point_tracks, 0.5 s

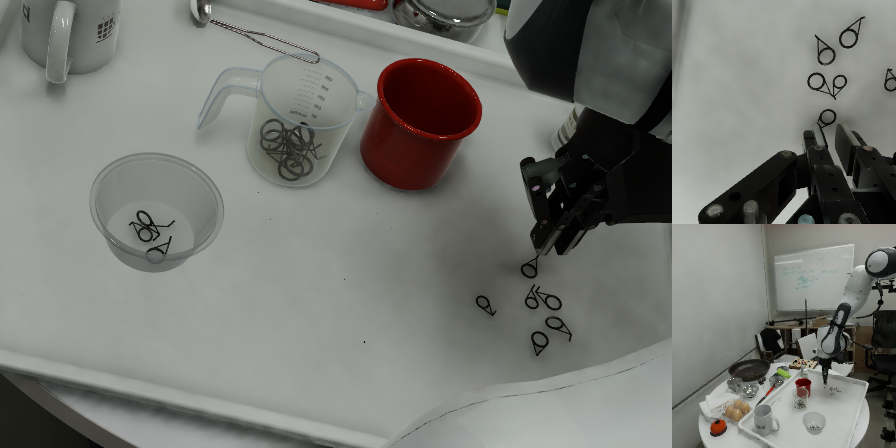R 180 10 916, -28 61 75, -94 -1 -34, 15. Camera 705, 26 -59 -76
0: (622.3, 140.1, 0.826)
1: (572.9, 236.7, 0.922)
2: (535.3, 236.4, 0.910)

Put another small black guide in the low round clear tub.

0: (608.2, 156.3, 0.849)
1: (563.0, 246.8, 0.946)
2: (525.7, 246.7, 0.934)
